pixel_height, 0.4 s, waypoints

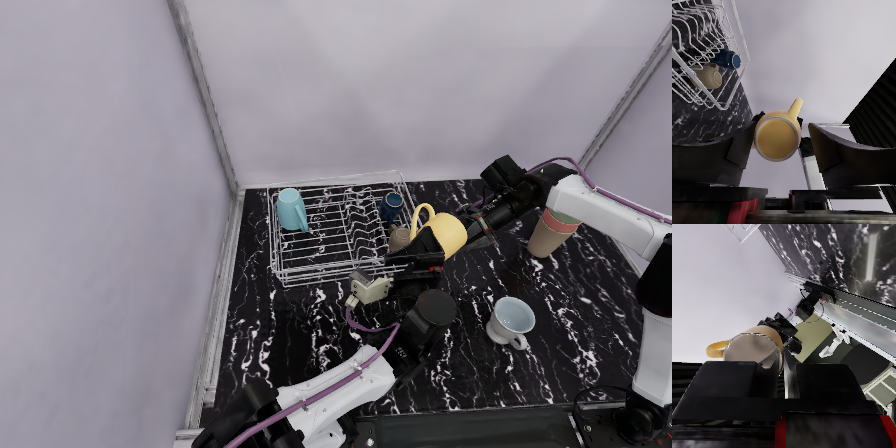R 238 591 428, -84 44 -33, 55 62 -57, 6. L 160 556 405, -9 1 100, -1 -100 1, 86. Camera 836, 0 77 64, 100 0 0

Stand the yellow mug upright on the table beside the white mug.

R456247245501499500494 L416251273498500502502
